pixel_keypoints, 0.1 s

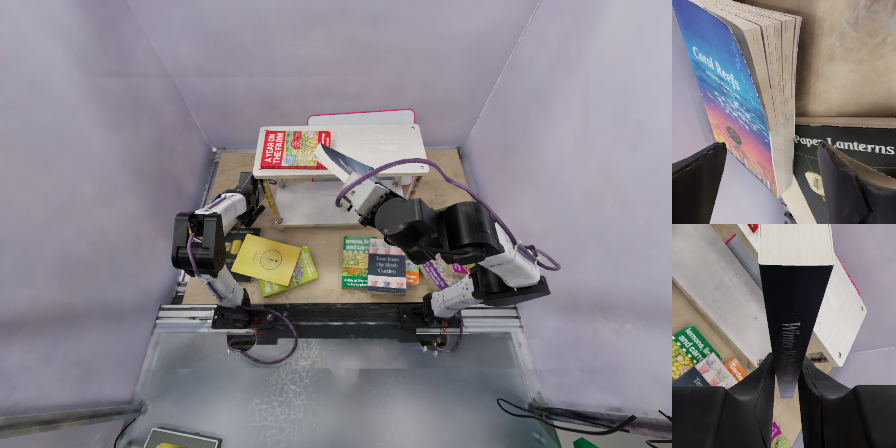R 92 -59 586, -39 -58 72, 56 -77 -31, 15. L -379 -29 1029, -44 6 89, 72 63 31, 71. Camera 952, -1 -49 -87

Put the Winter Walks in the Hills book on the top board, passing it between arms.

R578504496547453488554443492 L404484500411501502389476498
